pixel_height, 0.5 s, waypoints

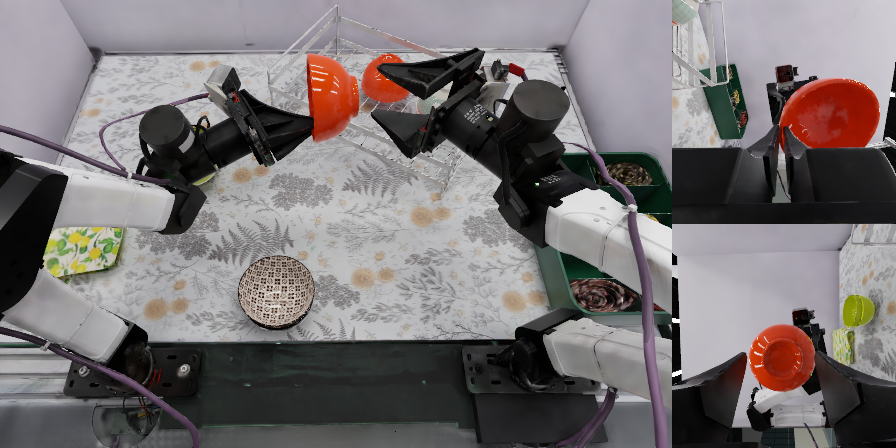R 66 404 436, -67 -2 74, -4 100 0, 74. L -39 456 430, 87 -15 48, -10 -99 -12, 5. Camera 706, 0 87 50, 100 0 0

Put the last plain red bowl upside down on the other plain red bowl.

R362094301498491499501 L310123250500500500495
